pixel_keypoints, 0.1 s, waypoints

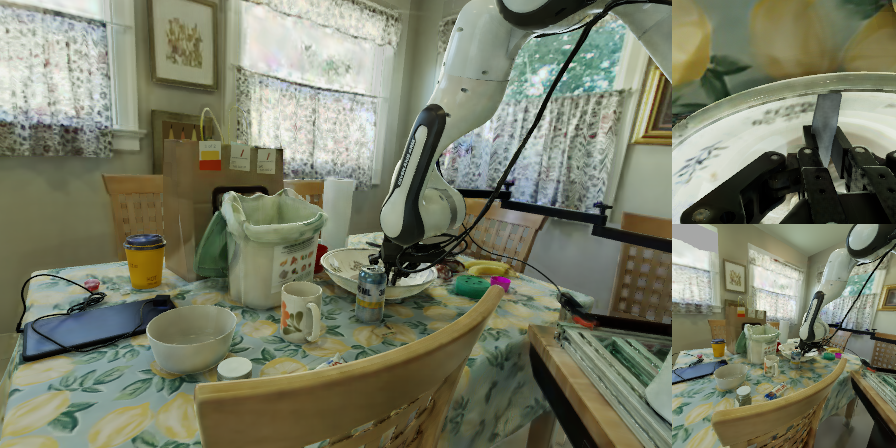R 139 156 925, -8 85 52, -99 -4 -10, 16. Camera 384, 7 -98 -21

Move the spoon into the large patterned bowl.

R557533509552588507545588509
